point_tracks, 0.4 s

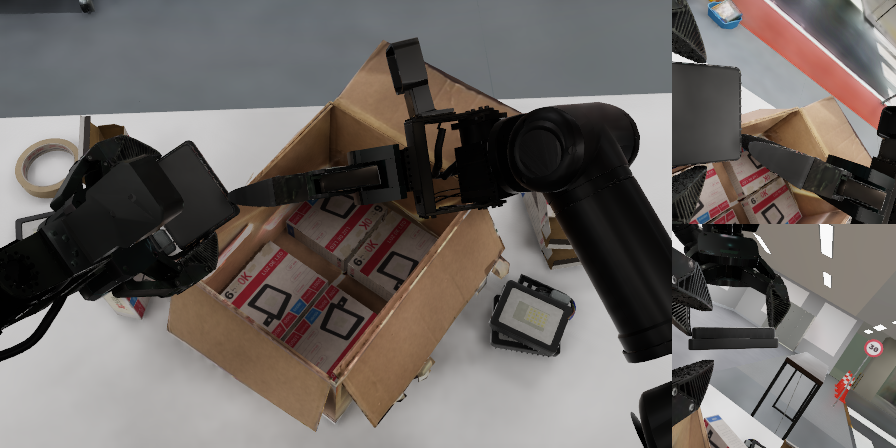R -98 -26 644, -99 16 -5, -6 -6 100, 46. L -146 -32 653, 36 -33 87, 56 83 9, 90. Camera 838, 0 -48 -88
0: (356.0, 179.0, 0.650)
1: (234.5, 198.4, 0.611)
2: (240.6, 197.1, 0.677)
10: (114.0, 233.8, 0.549)
11: (223.2, 237.4, 0.658)
12: (160.6, 147.4, 0.648)

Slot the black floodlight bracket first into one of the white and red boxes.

0: (349.2, 181.1, 0.650)
1: (229.7, 200.3, 0.632)
2: (232.4, 199.7, 0.658)
10: (113.8, 233.4, 0.548)
11: (218.3, 230.4, 0.657)
12: (165.3, 154.3, 0.649)
